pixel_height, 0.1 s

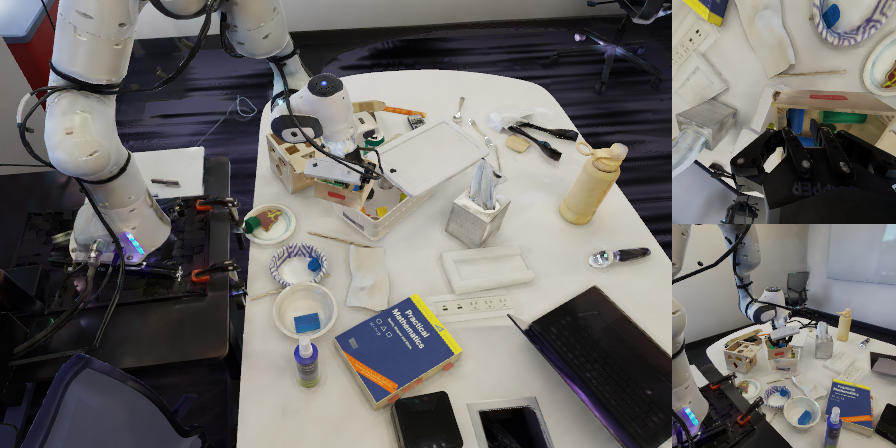R 50 909 868, 21 97 10, -91 16 38, 37. Camera 1087, 0 78 63, 100 0 0

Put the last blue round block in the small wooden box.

R357180192502500495540
